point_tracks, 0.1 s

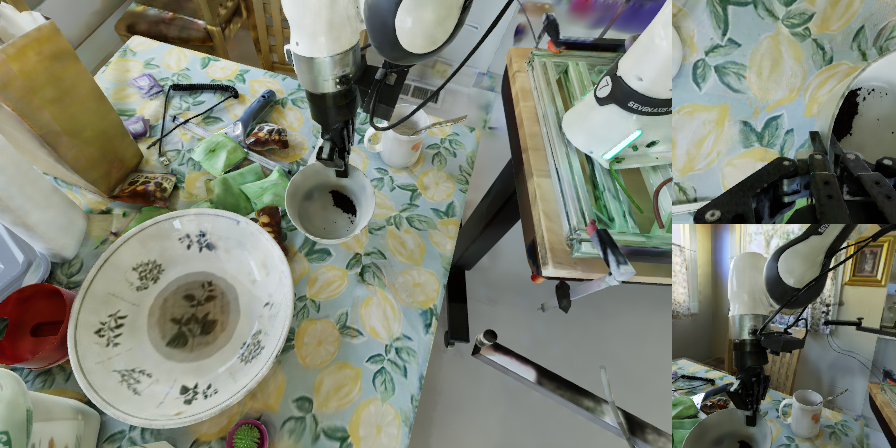R 13 -92 624, 13 65 75, -31 75 -59, 6. Camera 621, 1 -45 -89
0: (334.2, 108.0, 0.534)
1: (345.6, 165.2, 0.631)
2: (341.1, 175.2, 0.616)

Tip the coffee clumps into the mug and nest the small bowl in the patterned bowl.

0: (356.9, 62.8, 0.505)
1: (364.0, 123.7, 0.611)
2: (361.2, 132.1, 0.601)
